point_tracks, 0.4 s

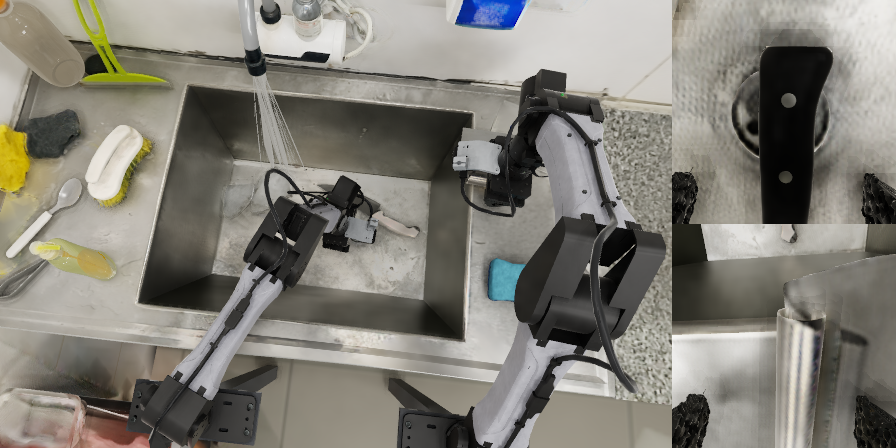R 293 -71 796, -1 29 96, 19 -94 28, 71. L 26 18 1170, 23 19 95, -21 97 -14, 81. Camera 1153, 0 -25 -97
0: (521.5, 157.1, 0.681)
1: (492.1, 208.3, 0.783)
2: (496.3, 163.2, 0.809)
10: (335.1, 222.1, 1.055)
11: (341.5, 248.5, 1.163)
12: (349.3, 212.7, 1.177)

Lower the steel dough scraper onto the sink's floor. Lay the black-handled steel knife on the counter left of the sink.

0: (521.5, 158.1, 0.681)
1: (493.5, 192.8, 0.792)
2: (495.1, 177.2, 0.800)
10: (335.5, 221.7, 1.058)
11: (343.7, 238.2, 1.169)
12: (346.8, 223.7, 1.176)
